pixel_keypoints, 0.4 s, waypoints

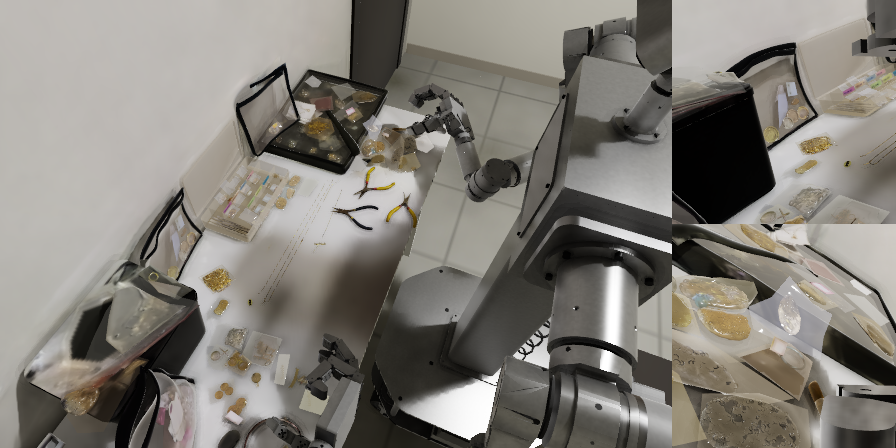R 230 -299 1239, -87 11 48, -27 70 -66, 90, tips -59 -44 148, -87 -146 147, -63 -165 144, -6 -90 64. L -72 294 782, -86 -9 50, 39 -75 53, 129, tips -62 47 147, -95 192 126, -74 219 119, -11 105 32. Camera 954, 0 -59 -81

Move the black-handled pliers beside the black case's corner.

R604342473562353471570400477t500500500i500500500m500501500 L520773501
